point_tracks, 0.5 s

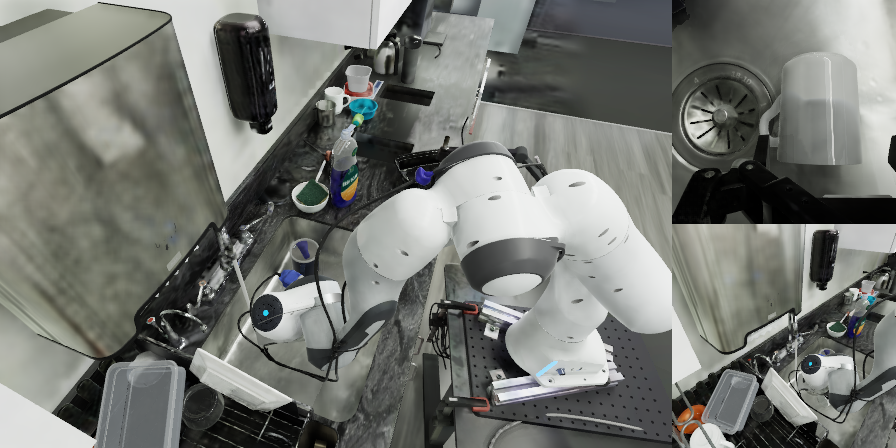R -61 285 1024, 20 35 92, 83 43 -34, 86. Camera 867, 0 -69 -73
0: (300.8, 325.6, 0.914)
1: (297.7, 320.0, 1.042)
2: (329.8, 340.8, 1.006)

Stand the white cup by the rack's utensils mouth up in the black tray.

0: (301.2, 330.0, 0.943)
1: (298.7, 324.4, 1.071)
2: (329.7, 344.7, 1.034)
